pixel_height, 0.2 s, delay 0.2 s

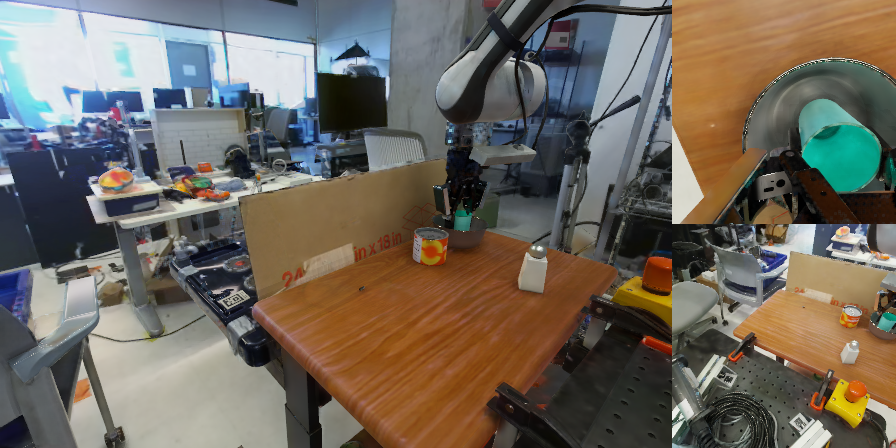R 271 251 691, 0 100 -2, -89 -1 -45, 48. Camera 295, 0 34 94, 100 0 0

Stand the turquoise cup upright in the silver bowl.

R458226041502500501461
